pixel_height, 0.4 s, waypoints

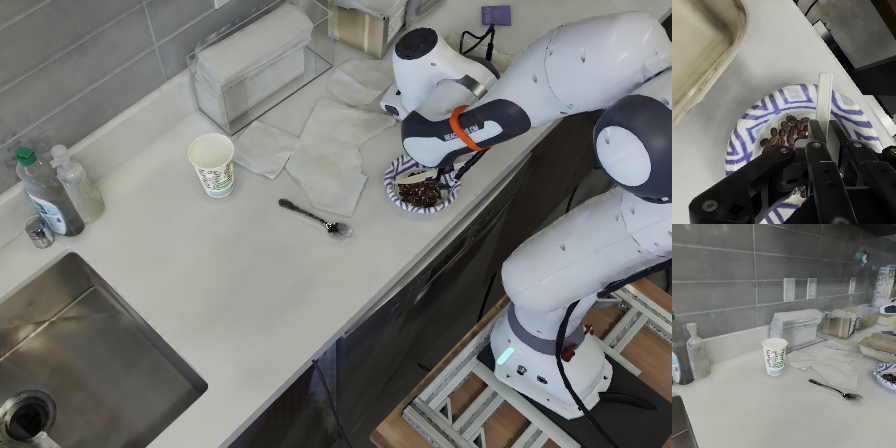R 208 1091 842, 26 96 6, 16 2 -99, 10. Camera 1177, 0 84 55, 100 0 0

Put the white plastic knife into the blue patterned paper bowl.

R452163090500501500490
